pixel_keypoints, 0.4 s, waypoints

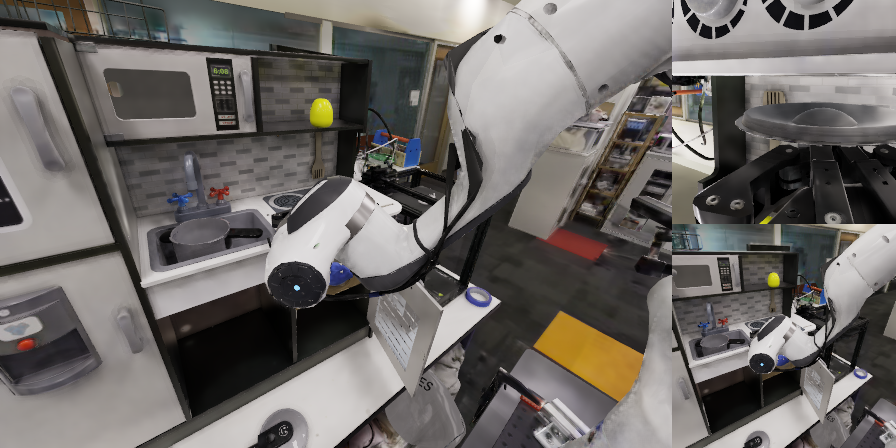R -78 -28 653, -10 -29 95, -100 0 -10, 4. Camera 859, 5 -88 -48

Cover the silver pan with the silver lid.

R499541347510510372502508378
